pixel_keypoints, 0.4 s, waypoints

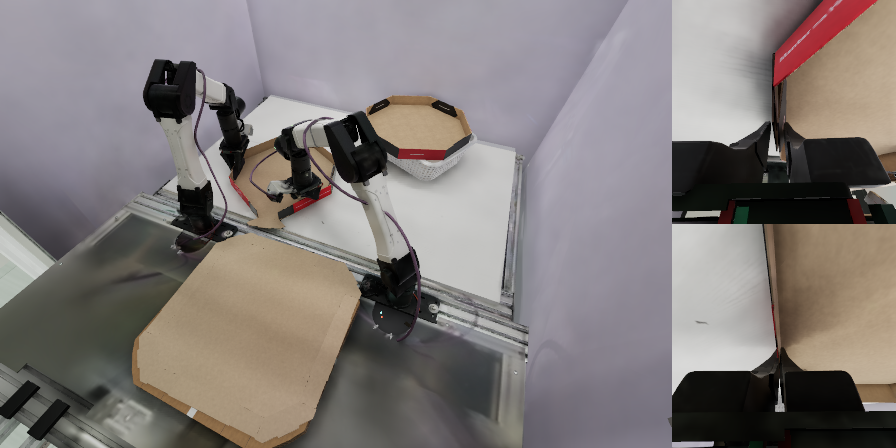R -69 -85 1038, 1 67 74, -60 -59 54, 1. L -355 -199 1139, 0 68 74, 99 9 -9, 19. Camera 735, 0 -67 -74

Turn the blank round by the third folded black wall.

R476416499480462501478460497 L392375503404420502398420500
